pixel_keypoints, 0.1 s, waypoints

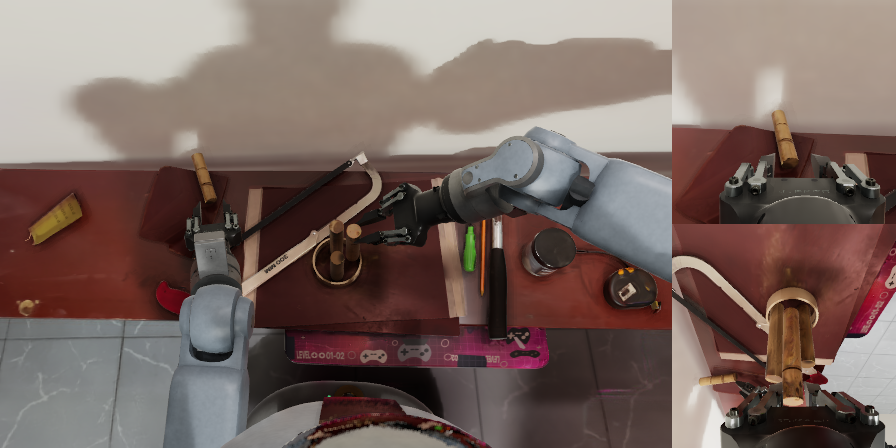R 36 14 855, -70 26 66, 8 95 -30, 23. L -226 -35 1006, -21 -57 80, 98 -11 18, 40. Camera 993, 0 -32 -95

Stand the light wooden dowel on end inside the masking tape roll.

R585480500523504496523522504 L381523506391460505357477507
